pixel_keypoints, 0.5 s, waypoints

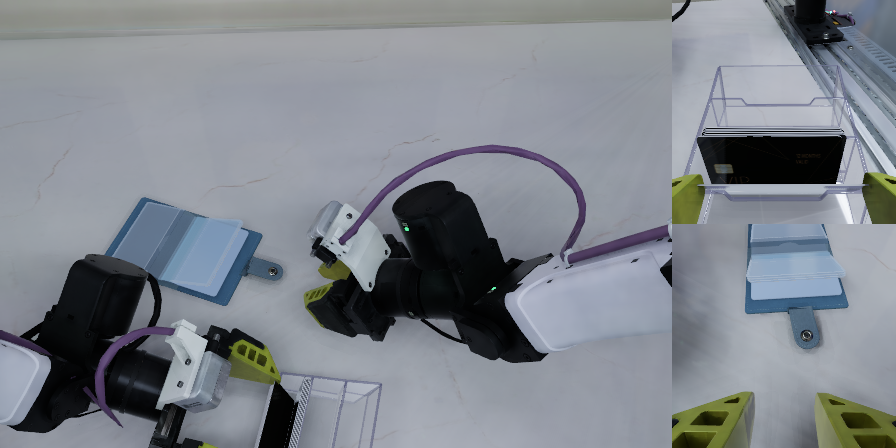R -17 66 754, -76 4 65, 41 -74 53, 32. L -73 186 668, 93 33 15, -19 79 -58, 85. Camera 710, 0 -58 -82

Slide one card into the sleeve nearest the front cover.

R577596500475618502494566498 L286700430403844431432687433
